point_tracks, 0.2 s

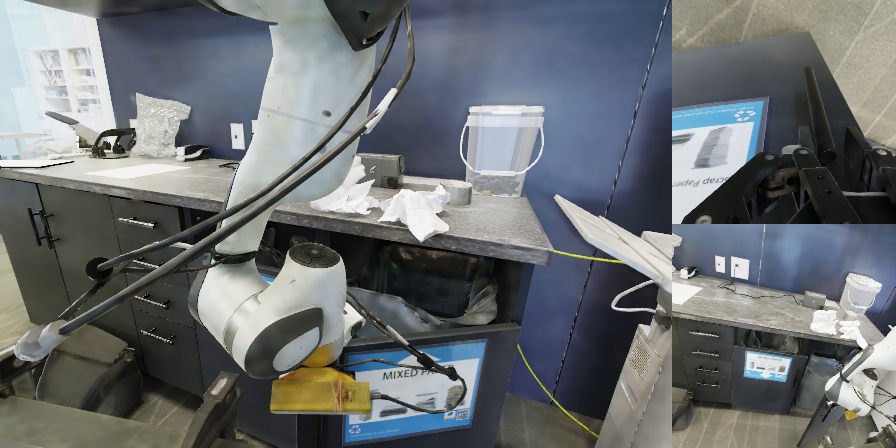R -35 337 608, -2 87 49, -100 -1 -2, 31. Camera 226, 2 -95 -32
0: (316.4, 364.2, 0.549)
1: (330.9, 407.2, 0.609)
2: (303.1, 407.1, 0.608)

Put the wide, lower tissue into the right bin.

0: (317.9, 369.9, 0.547)
1: (336.3, 413.1, 0.606)
2: (300.5, 412.6, 0.606)
